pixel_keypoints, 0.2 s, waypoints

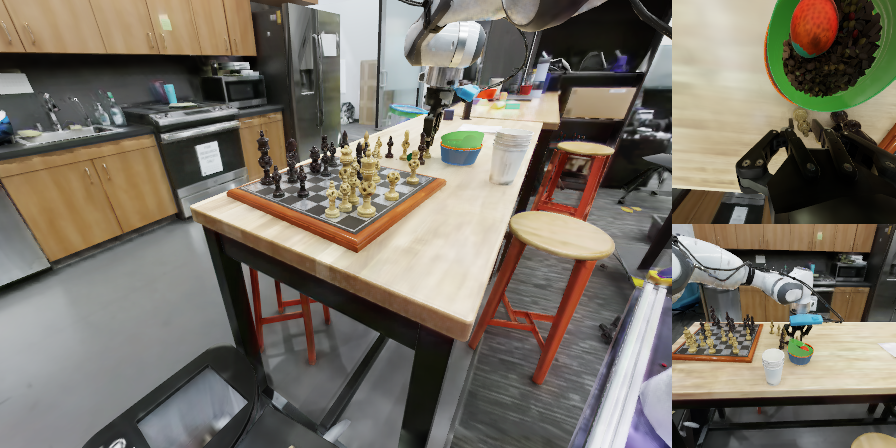R 294 -256 919, -5 85 53, -49 44 -75, 38. Camera 273, -2 -87 -49

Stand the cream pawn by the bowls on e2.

R600320499594378495589383502
